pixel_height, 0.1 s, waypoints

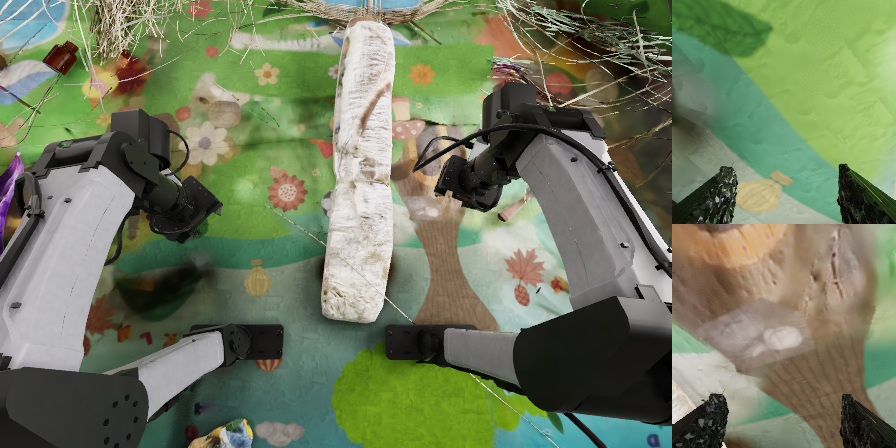R 244 533 158, -1 100 -2, 91 0 -40, 56. L -256 526 103, 1 100 -7, 66 5 75, 52. Camera 635, 1 98 18, 100 -1 0

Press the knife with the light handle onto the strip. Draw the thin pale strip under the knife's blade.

R513196103502537499505 L266219091508494501499
